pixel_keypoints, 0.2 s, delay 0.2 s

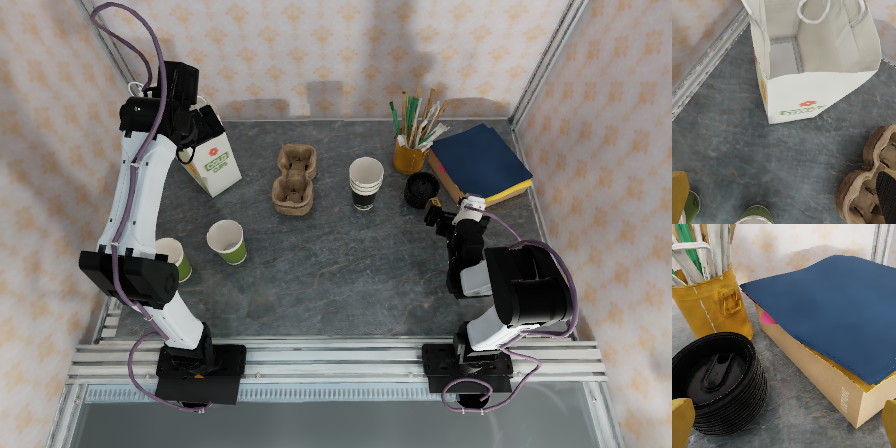R 304 -48 1018, 12 -72 68, 98 20 4, 93. L -315 -183 848, -26 -10 96, 85 -50 18, 92. Camera 970, -1 -49 -87

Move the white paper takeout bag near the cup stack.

R622525500596466500640479500 L341344524364345526316384507
